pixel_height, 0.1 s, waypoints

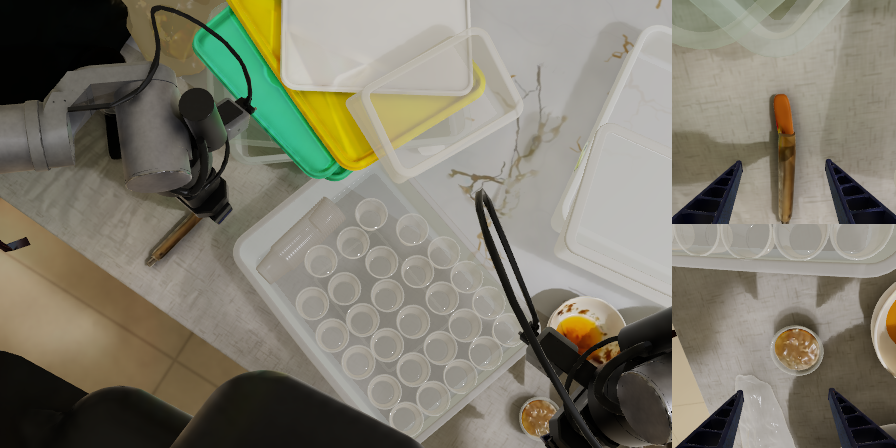R 273 961 -13, -21 97 -8, 70 20 68, 63. L -187 1014 279, 3 100 4, 76 0 -65, 64. Camera 1065, 0 97 23, 100 0 0

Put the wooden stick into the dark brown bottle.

R561419103500500500501 L203204017500500500499
